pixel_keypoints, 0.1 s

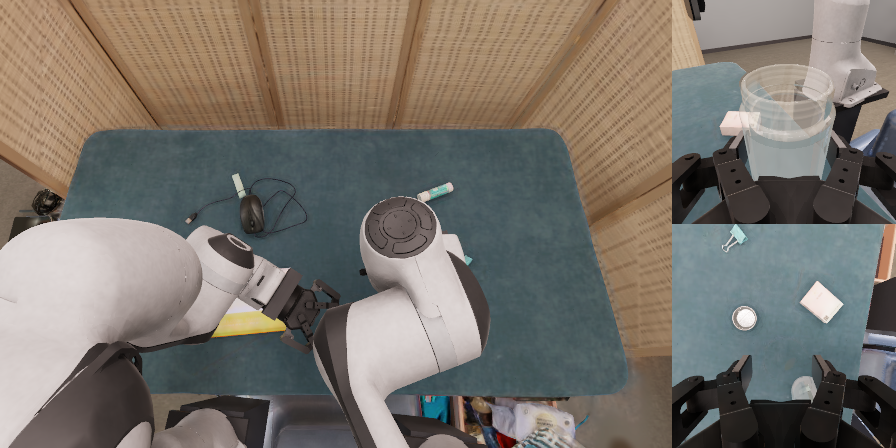R 111 118 653, 15 36 92, 11 92 -37, 54. L 2 215 722, 81 56 15, -50 81 -32, 64. Camera 883, 0 -37 -93

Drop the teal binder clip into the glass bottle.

R576549589582552564582604570 L451614500495677509506647491
